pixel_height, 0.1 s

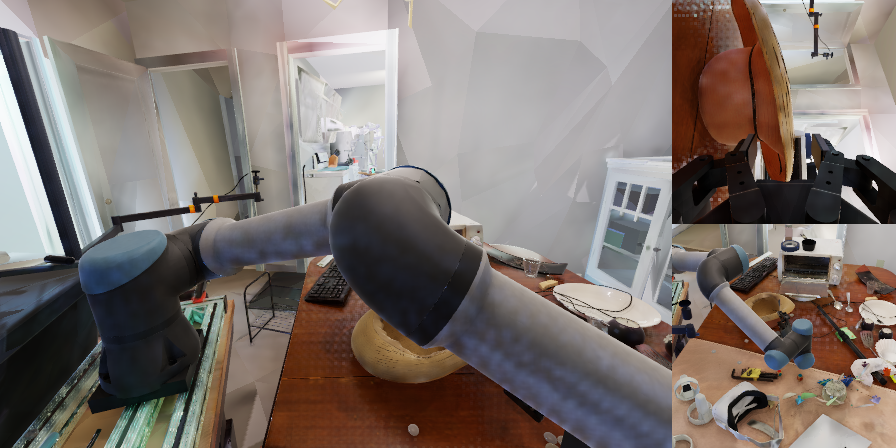R 269 369 406, -52 0 86, 1 -100 1, 50. Camera 492, -1 27 96, 100 5 0

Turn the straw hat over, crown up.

R491347128500500499501
